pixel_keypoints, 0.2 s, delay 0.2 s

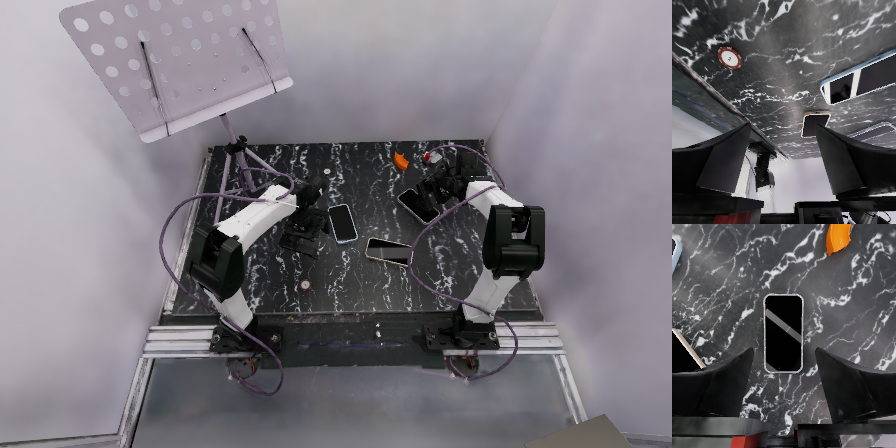R 304 -96 1057, -44 -12 89, 77 -55 31, 84. L -50 57 935, 8 54 84, 32 -81 49, 85. Camera 960, -2 -51 -86

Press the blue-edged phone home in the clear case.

done
